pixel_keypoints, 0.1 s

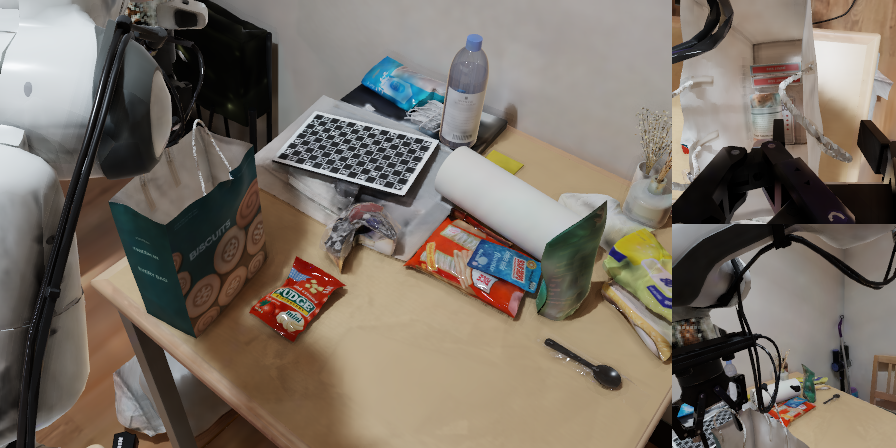R -274 -138 1063, -3 86 51, -81 -32 49, 57. Camera 971, 0 -70 -72

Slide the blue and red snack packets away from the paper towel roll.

R340255473374379479336359483
